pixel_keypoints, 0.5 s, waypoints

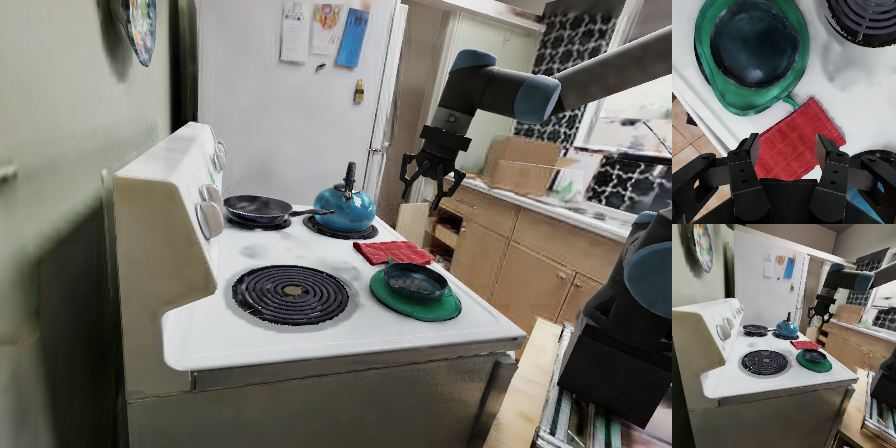R 187 -53 733, -27 89 36, -91 -36 19, 51. Camera 323, 14 -94 -31

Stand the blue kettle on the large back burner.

R548330704554404696525397679
